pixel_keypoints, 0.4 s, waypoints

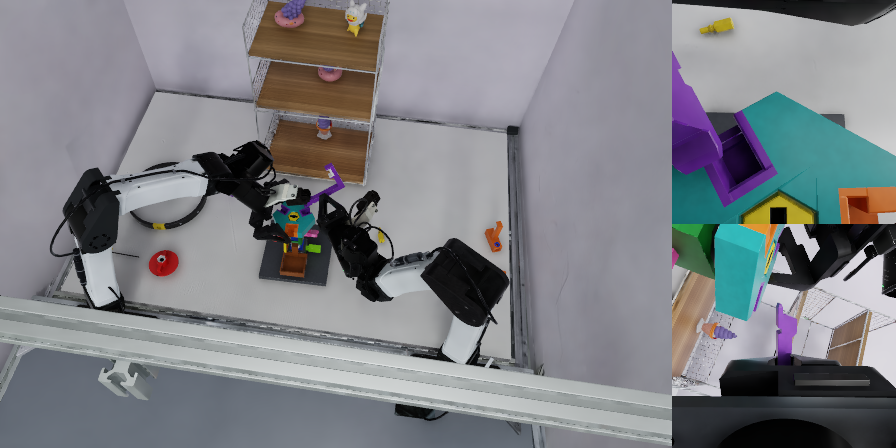R -24 -54 1205, -36 -79 50, -31 -40 -86, 12. L -108 -4 1241, 64 51 57, -13 81 -57, 97. Camera 1202, 1 -54 -84

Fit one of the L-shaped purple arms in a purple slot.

R509528500491467495488462504 L405430465447500460452435465
